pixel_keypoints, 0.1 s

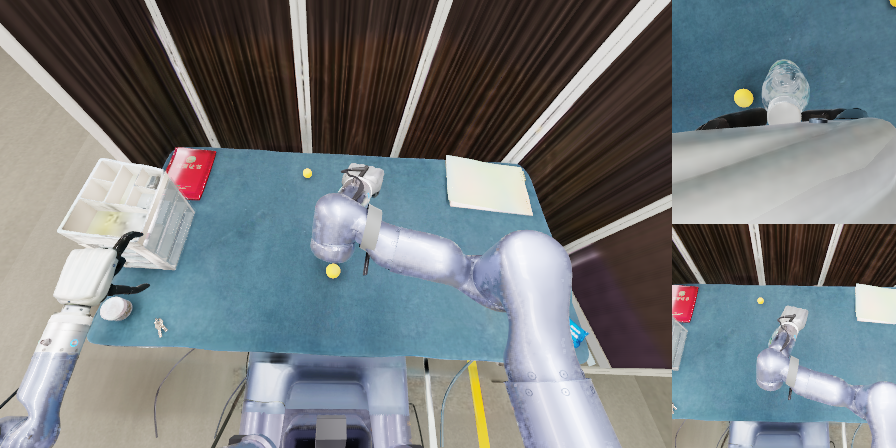R 32 -57 652, -32 43 84, 30 -80 52, 29, tips -1 93 114, -15 119 140, -18 79 85, -37 77 79, -49 76 65. L -434 85 591, 47 -9 88, -10 -99 -5, 102, tips 18 68 139, 24 157 142, 28 79 84, 40 80 69, 58 77 63. Camera 794, 4 -46 -89

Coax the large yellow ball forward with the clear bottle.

R509416492497469511500459486t500500501i500500500
